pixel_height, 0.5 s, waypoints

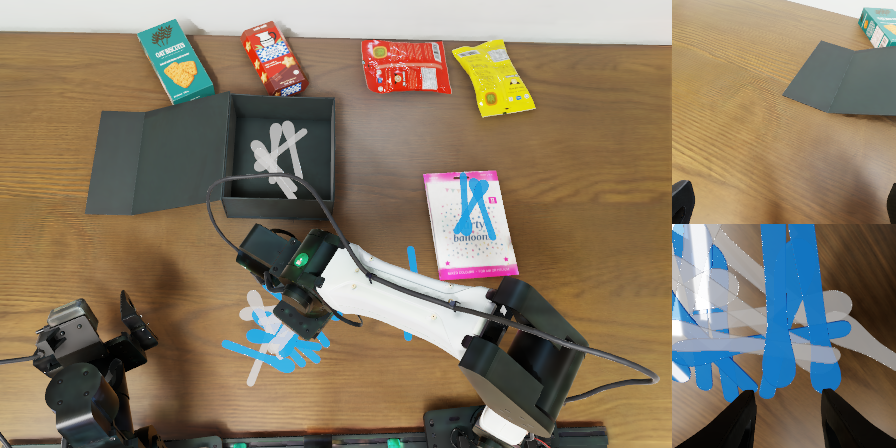R 24 858 170, 1 100 -1, 62 0 78, 32. L -278 789 150, -34 39 85, 91 -8 40, 90. Camera 924, 6 94 34, 100 -7 0

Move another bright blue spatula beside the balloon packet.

R312321016499498498501 L093312135
